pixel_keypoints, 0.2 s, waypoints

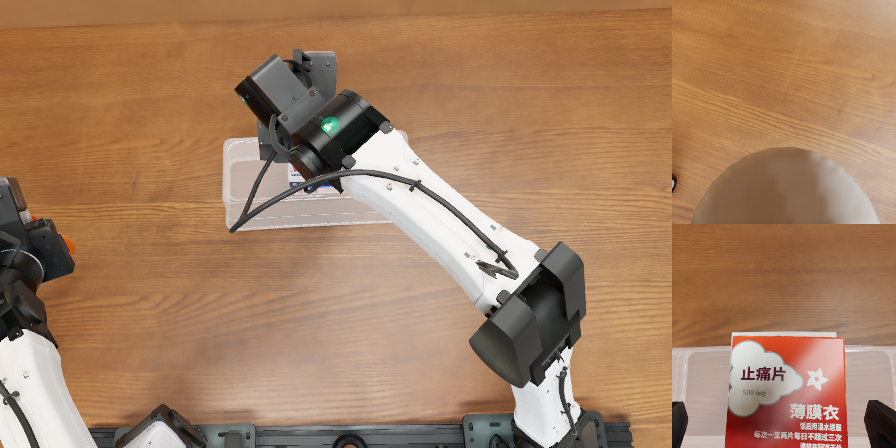R -30 -131 778, -6 -26 96, 100 -5 5, 93. L -388 9 744, -22 -43 87, 94 -32 8, 28. Camera 907, 0 -33 -94

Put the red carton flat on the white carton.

R479349465435339471522334469 L168558427211474435176492435
